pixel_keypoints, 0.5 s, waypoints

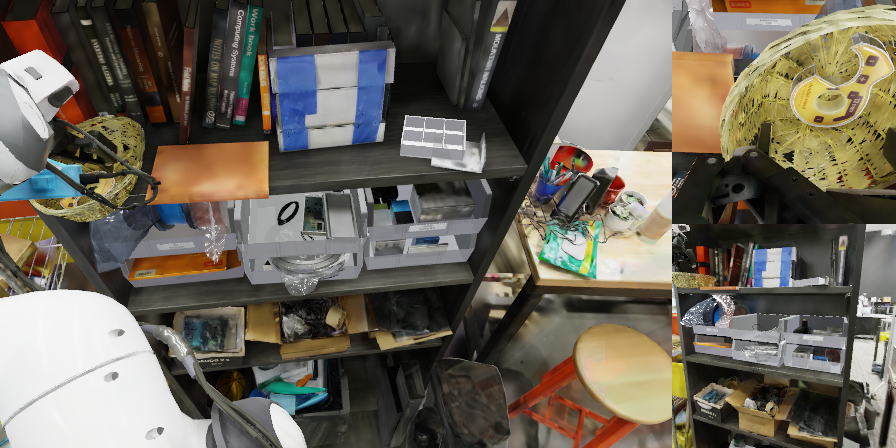R -402 -88 685, -5 24 97, -100 6 -6, 81. Camera 1053, 1 -63 -77

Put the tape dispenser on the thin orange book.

R221398585290444567232450567
